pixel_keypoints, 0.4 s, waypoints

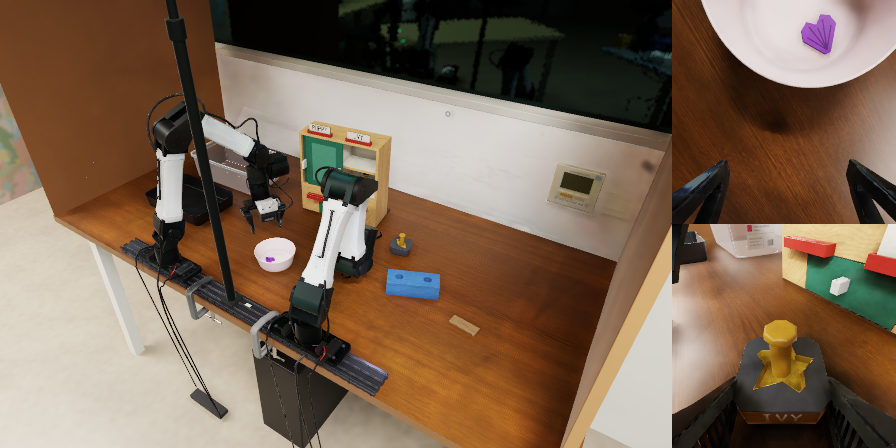R -4 58 1455, -41 -25 88, 90 -25 35, 60. L -215 8 1470, 12 92 36, -90 25 -35, 81. Camera 901, -1 -82 -57

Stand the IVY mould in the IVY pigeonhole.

R515531482493515489504510479 L424449500414511499447496501
